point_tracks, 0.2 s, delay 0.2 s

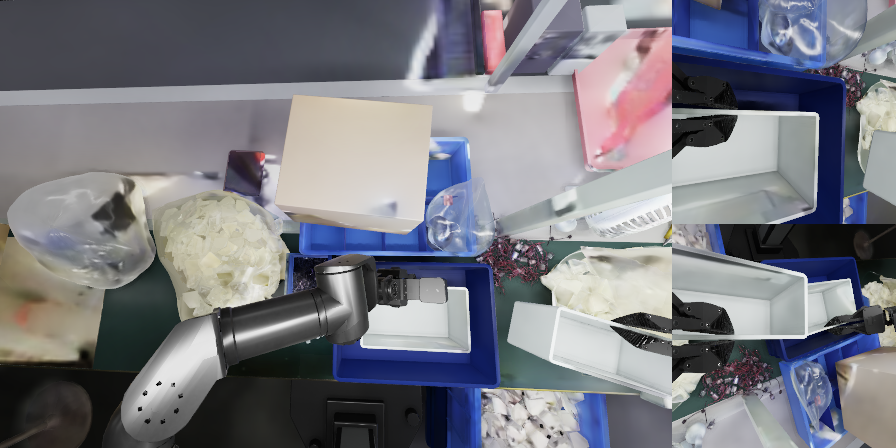R 532 191 540, -45 1 89, 29 -94 16, 5. L 204 163 749, 57 17 80, -3 98 -18, 5. Camera 920, -7 -18 -98
0: (724.8, 350.2, 0.433)
1: (618.0, 332.4, 0.538)
2: (619.8, 319.0, 0.542)
10: (395.6, 286.9, 0.653)
11: (414.5, 291.4, 0.747)
12: (414.3, 281.6, 0.752)

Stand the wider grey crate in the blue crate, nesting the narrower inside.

0: (692.7, 345.8, 0.437)
1: (593.2, 328.8, 0.542)
2: (594.4, 318.1, 0.545)
10: (395.7, 287.2, 0.652)
11: (414.8, 295.6, 0.743)
12: (414.5, 278.2, 0.752)
